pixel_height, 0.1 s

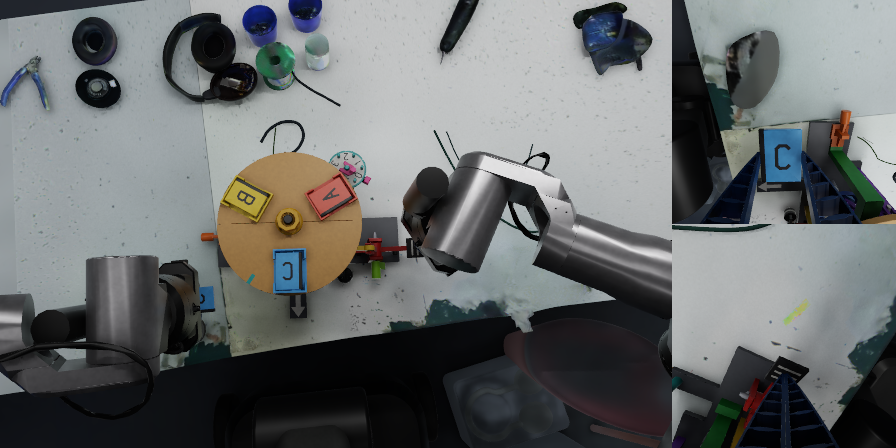R 139 777 94, -2 100 0, 53 1 -85, 0. L -216 737 4, -7 100 6, -10 -7 99, 39. Camera 859, 0 99 17, 100 0 0

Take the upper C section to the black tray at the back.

L183310086497522507494
